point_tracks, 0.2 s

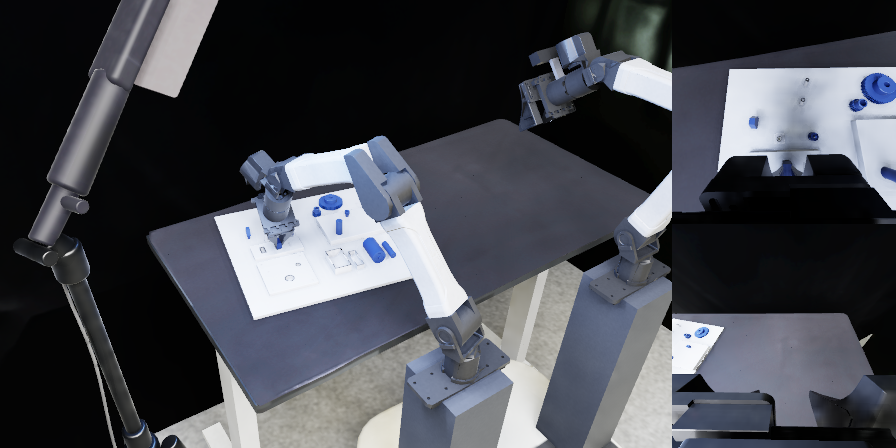R 472 -238 1446, -41 15 90, 84 -32 44, 74. L -134 43 1405, -17 38 91, 93 -24 27, 10. Camera 886, 0 -81 -58
0: (573.0, 108.0, 1.338)
1: (520.5, 129.0, 1.425)
2: (548.2, 119.2, 1.466)
10: (282.7, 223.0, 1.296)
11: (284.2, 241.2, 1.409)
12: (271.9, 244.4, 1.401)

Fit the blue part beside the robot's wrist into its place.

0: (573.0, 108.1, 1.338)
1: (520.5, 129.1, 1.425)
2: (548.2, 119.3, 1.466)
10: (282.2, 221.1, 1.292)
11: (287.5, 238.5, 1.408)
12: (267.7, 243.6, 1.395)
